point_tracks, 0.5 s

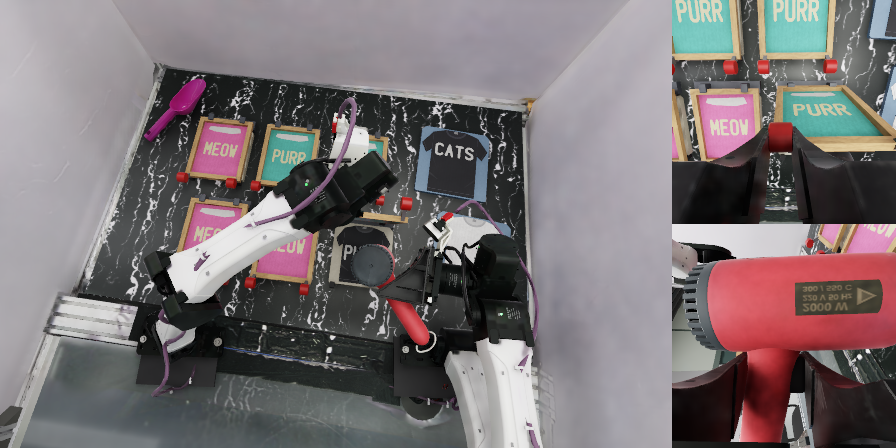R 92 118 621, -97 -15 18, 16 14 98, 54. L 12 -54 677, 7 -34 94, 99 12 -3, 20. Camera 856, 1 -30 -95
0: (453.4, 300.3, 0.599)
1: (385.8, 289.2, 0.585)
2: (386.3, 287.2, 0.657)
10: (338.5, 216.2, 0.565)
11: (352.0, 198.4, 0.677)
12: (332.3, 196.0, 0.678)

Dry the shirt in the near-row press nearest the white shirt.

0: (449.4, 302.1, 0.600)
1: (381.5, 297.7, 0.591)
2: (381.9, 292.3, 0.645)
10: (338.5, 216.3, 0.565)
11: (351.2, 198.2, 0.677)
12: (333.0, 196.1, 0.678)
